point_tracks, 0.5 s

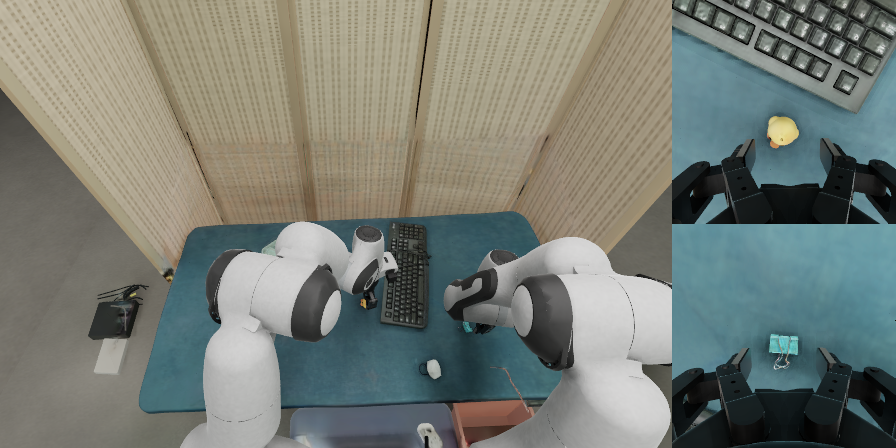R 422 301 1080, 4 67 75, 31 70 -64, 59. L 98 243 1142, 4 67 74, 28 71 -65, 59. Camera 1077, -3 -66 -75
0: (481.5, 301.1, 0.991)
1: (463.9, 309.4, 1.106)
2: (478.2, 331.6, 1.055)
10: (366.7, 277.4, 1.052)
11: (369.8, 307.8, 1.116)
12: (361.8, 287.5, 1.167)

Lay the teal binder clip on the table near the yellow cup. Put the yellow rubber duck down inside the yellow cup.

0: (481.4, 300.9, 0.992)
1: (463.9, 309.2, 1.107)
2: (478.1, 331.4, 1.056)
10: (367.1, 277.8, 1.056)
11: (370.1, 307.8, 1.121)
12: (362.0, 287.6, 1.172)
